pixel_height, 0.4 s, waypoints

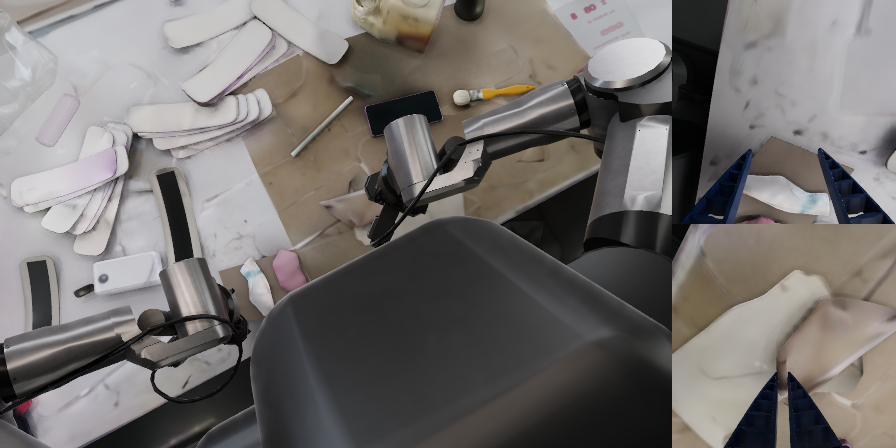R 116 864 194, 0 100 0, -93 0 37, 8. L -215 862 -39, -10 99 -11, -72 0 69, 63. Camera 905, 0 99 17, 100 0 0

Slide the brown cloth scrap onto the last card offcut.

R429207035500508500492 L228315043500500500501
